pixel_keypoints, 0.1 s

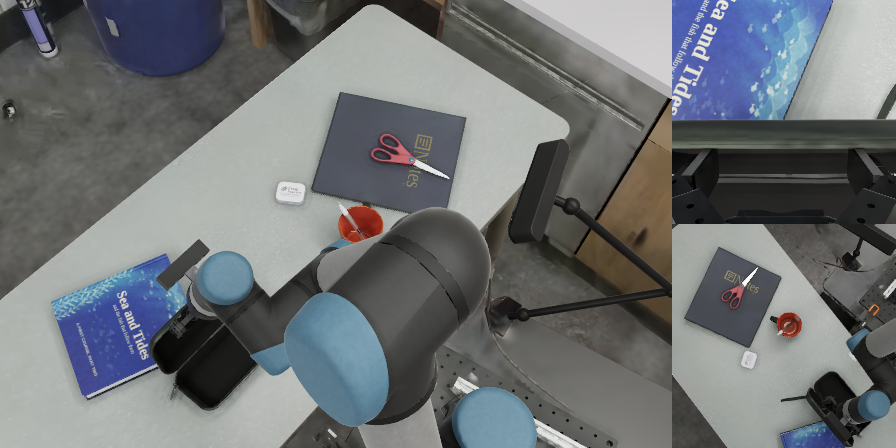R -238 148 1277, -29 26 92, 65 -65 39, 80. Camera 1304, 0 -51 -86

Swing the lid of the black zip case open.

R374607502344656501386593502
